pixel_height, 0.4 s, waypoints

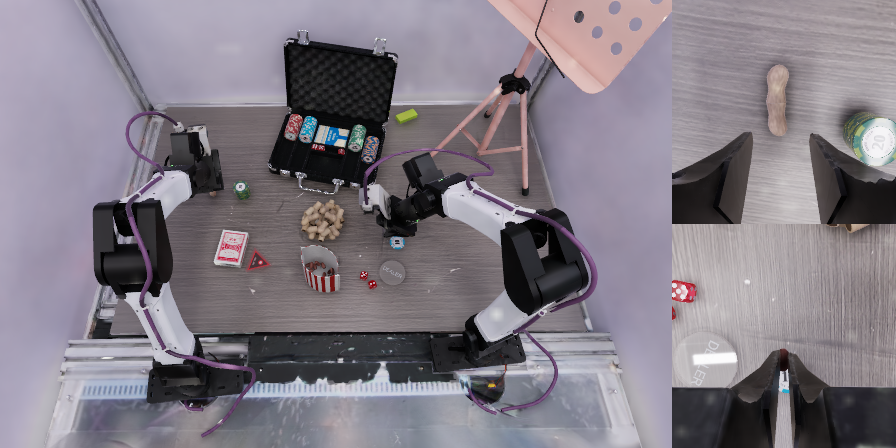R 115 882 453, -63 78 4, 4 -3 100, 8. L -334 895 604, -10 76 65, 99 0 15, 44. Camera 955, 0 88 47, 100 0 0

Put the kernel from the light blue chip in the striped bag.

R329241171495503481495 L209183060500500500501
